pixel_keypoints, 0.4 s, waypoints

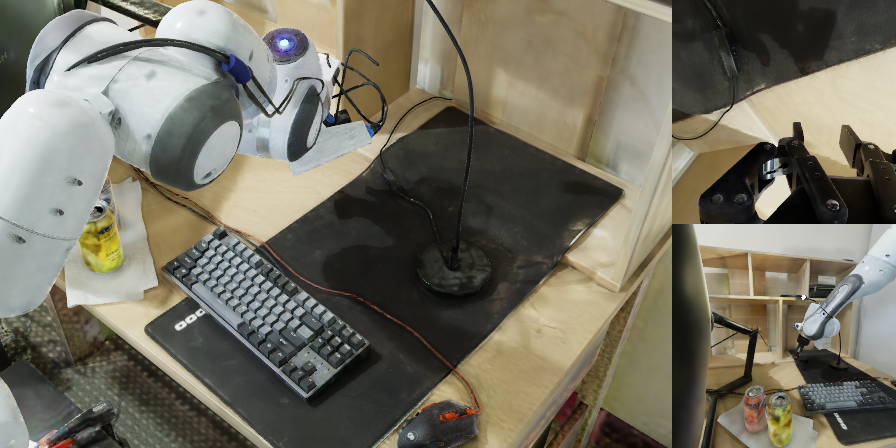R -30 -125 1436, 13 35 93, -93 38 -1, 40. Camera 995, 0 -73 -69

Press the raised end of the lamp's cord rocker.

R507355536531392533503411533
